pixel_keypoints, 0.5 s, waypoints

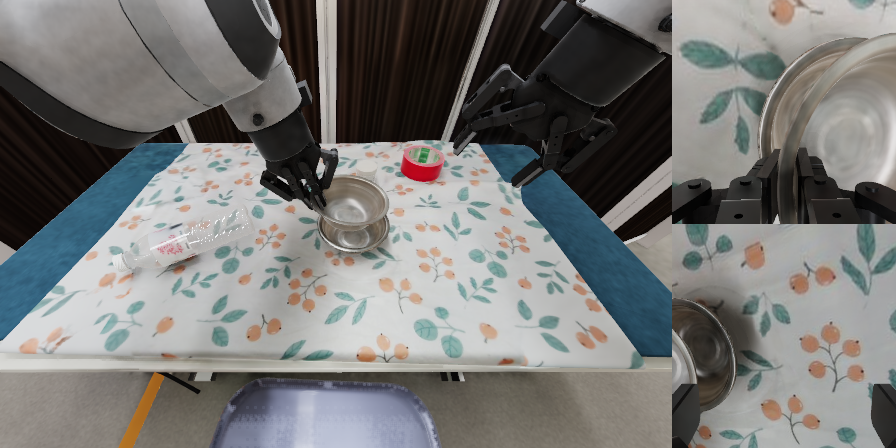R 208 -81 335, -30 56 77, 88 48 0, 85. L -35 -40 418, 31 64 70, 95 -24 -20, 7. Camera 384, 0 -68 -73

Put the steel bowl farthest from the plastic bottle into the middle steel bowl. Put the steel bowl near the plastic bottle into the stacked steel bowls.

R744276504617383504684437504 L451376508488465508478470505
